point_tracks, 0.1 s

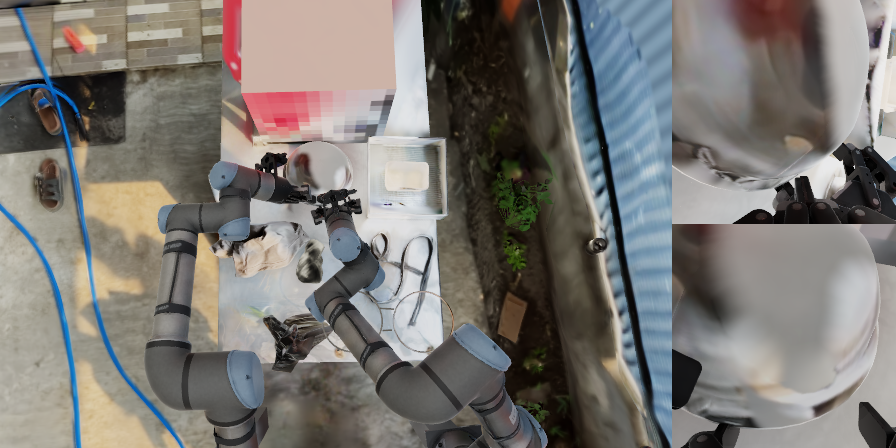R -4 -66 1470, -8 -39 92, 97 -24 -1, 87. L -70 -73 1408, 69 16 70, 72 -18 -67, 0. Camera 1468, 0 -17 -99
0: (338.3, 217.5, 1.360)
1: (317.9, 206.8, 1.471)
2: (351.8, 198.4, 1.469)
10: (280.5, 190.8, 1.323)
11: (314.6, 198.5, 1.401)
12: (309.8, 200.0, 1.414)

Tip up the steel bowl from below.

0: (338.2, 215.8, 1.355)
1: (318.1, 204.9, 1.466)
2: (351.7, 194.7, 1.461)
10: (270.7, 191.4, 1.302)
11: (305.8, 198.9, 1.380)
12: (301.0, 200.4, 1.394)
